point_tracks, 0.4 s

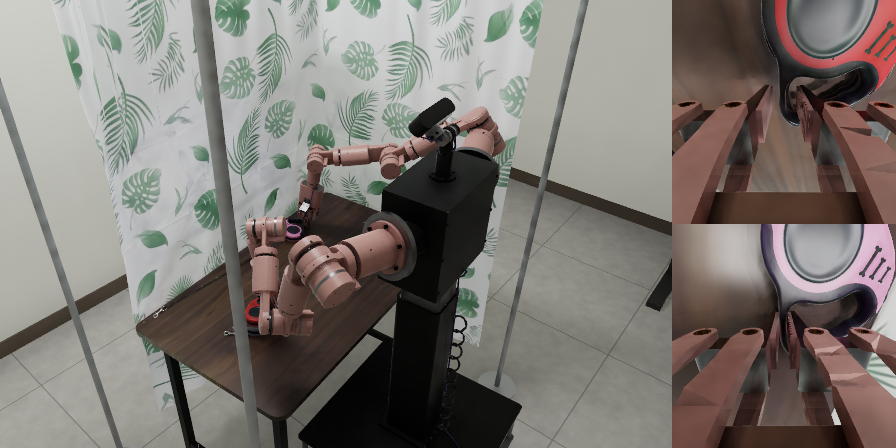R -113 5 2245, -15 77 62, -89 -38 26, 7. L -182 256 1811, 14 74 66, -68 -41 60, 22. Camera 1295, 0 -83 -56
0: (310.1, 200.3, 2.170)
1: (309.3, 226.7, 2.241)
2: (303.1, 224.0, 2.248)
10: (268.1, 281.1, 1.732)
11: (272.2, 304.4, 1.824)
12: (280.7, 311.1, 1.799)

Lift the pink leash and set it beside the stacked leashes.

0: (310.5, 199.4, 2.167)
1: (308.9, 225.5, 2.240)
2: (304.3, 223.5, 2.245)
10: (267.8, 280.0, 1.729)
11: (271.8, 303.2, 1.820)
12: (280.6, 310.2, 1.794)
